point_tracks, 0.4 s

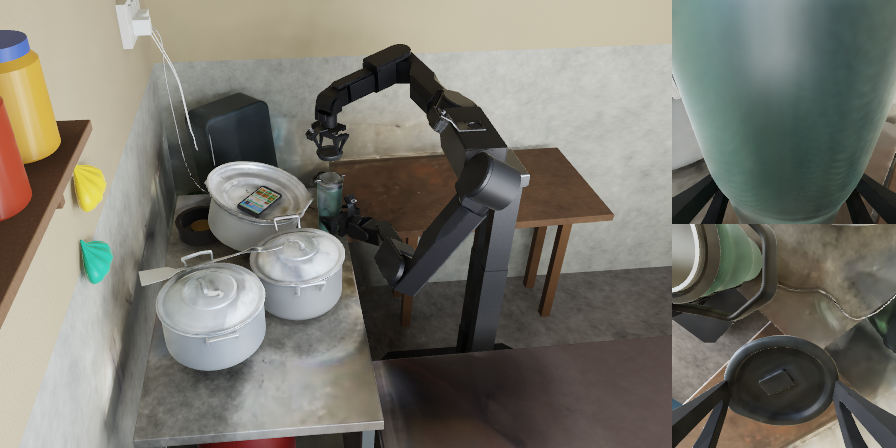R -24 -255 2198, 1 83 56, -78 -35 52, 79. L -20 -34 2190, -77 -33 55, 64 -44 63, 80. Camera 1268, 0 -83 -56
0: (328.5, 116.5, 2.131)
1: (340.5, 153.2, 2.173)
2: (317.7, 144.9, 2.224)
10: (358.0, 225.8, 2.125)
11: (339.5, 207.7, 2.222)
12: (320.4, 220.5, 2.159)

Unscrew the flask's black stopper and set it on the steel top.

0: (326.4, 118.6, 2.179)
1: (333.5, 154.7, 2.221)
2: (319.3, 146.0, 2.273)
10: (358.1, 225.7, 2.125)
11: (337.7, 208.9, 2.216)
12: (322.4, 219.1, 2.165)
